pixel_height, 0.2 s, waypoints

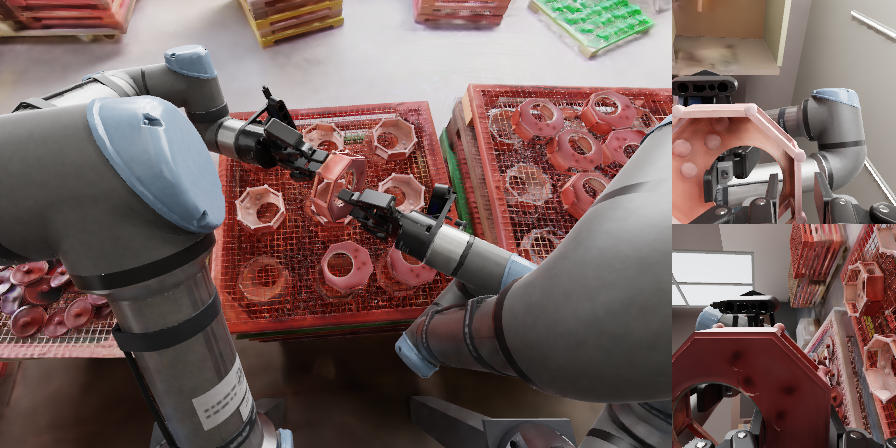R 21 521 268, -85 12 51, 11 99 -6, 44. L -19 441 298, 83 -31 -47, -27 -95 15, 28. Camera 762, 1 92 39, 100 -1 0

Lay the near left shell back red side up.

R349207237498498494460 L290165314505497515505
